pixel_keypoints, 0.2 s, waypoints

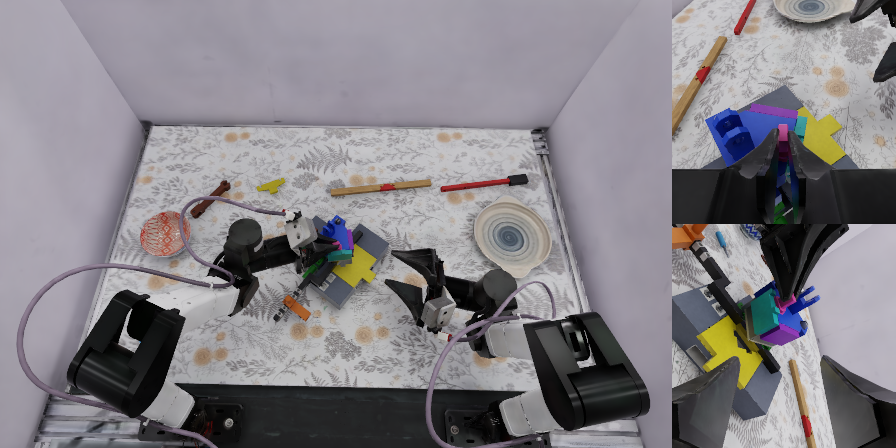R 116 93 804, -98 -19 9, 13 -88 -45, 65. L -7 42 836, 94 -23 25, 32 86 -39, 7. Camera 909, 0 -46 -89

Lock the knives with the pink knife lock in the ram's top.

R617587500553593498561544502 L445568490499538505494526501
